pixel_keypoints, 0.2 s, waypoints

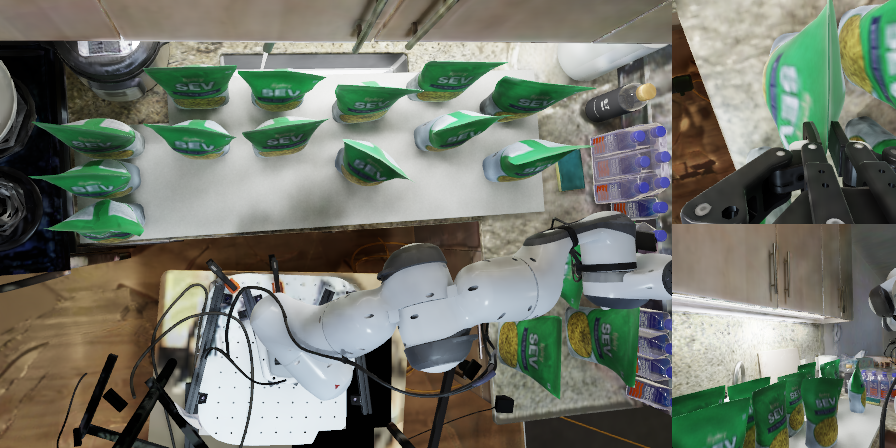R 599 113 1367, -5 4 100, 98 17 4, 13. Camera 1520, 17 -2 -99

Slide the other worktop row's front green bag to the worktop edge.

R752570494723565495731567494
